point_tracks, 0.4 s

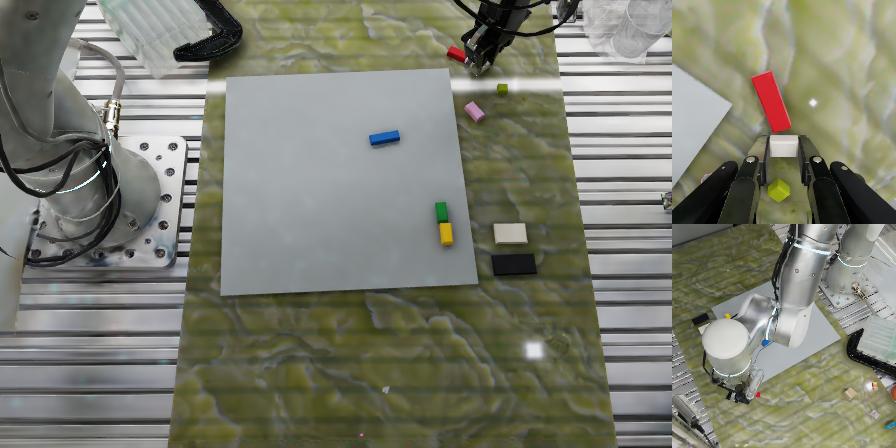R 249 -273 971, 1 36 93, 75 -62 23, 23. Camera 827, -1 -36 -93
0: (501.5, 13.2, 0.859)
1: (473.9, 69.9, 0.966)
2: (491.5, 56.0, 0.976)

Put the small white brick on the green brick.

0: (505.2, 3.1, 0.839)
1: (480.5, 57.9, 0.949)
2: (490.0, 52.4, 0.953)
